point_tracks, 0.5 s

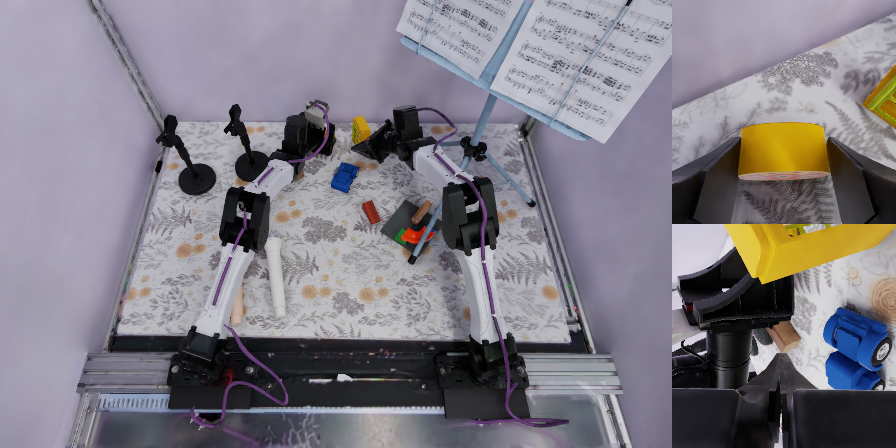R 59 -219 1152, -58 -24 78, 44 71 55, 0. L -35 -277 1264, 47 -57 67, 87 41 -26, 62. Camera 989, -1 -50 -87
0: (385.4, 151.1, 1.059)
1: (355.4, 144.0, 1.147)
2: (358.3, 149.7, 1.158)
10: (304.6, 152.7, 1.183)
11: (336.4, 139.9, 1.253)
12: (313.5, 130.5, 1.275)

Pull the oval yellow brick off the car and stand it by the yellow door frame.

0: (385.2, 149.5, 1.059)
1: (354.7, 141.8, 1.145)
2: (357.5, 147.6, 1.156)
10: (305.1, 152.4, 1.184)
11: (331.1, 137.1, 1.258)
12: (319.8, 132.3, 1.269)
